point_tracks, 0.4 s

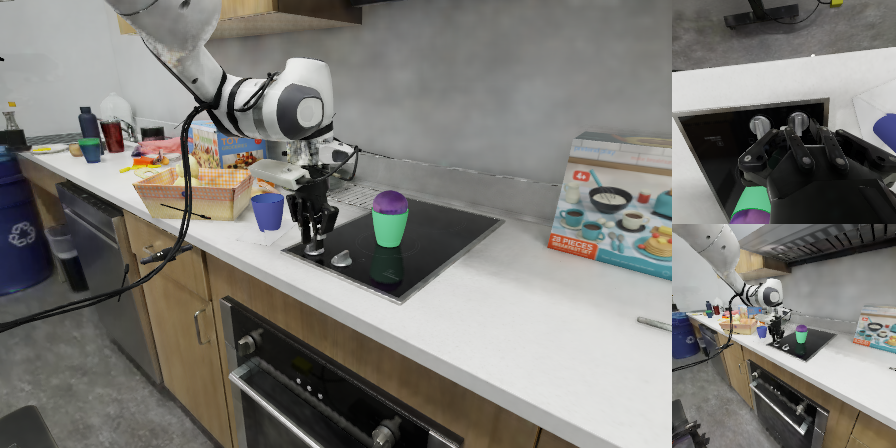R -50 36 790, 0 93 37, -68 -28 68, 37. Camera 351, 0 -93 -37
0: (310.8, 185.7, 0.745)
1: (321.0, 245.5, 0.770)
2: (303.7, 237.2, 0.809)

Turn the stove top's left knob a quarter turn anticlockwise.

0: (311.0, 185.8, 0.746)
1: (320.9, 245.4, 0.772)
2: (304.6, 237.6, 0.808)
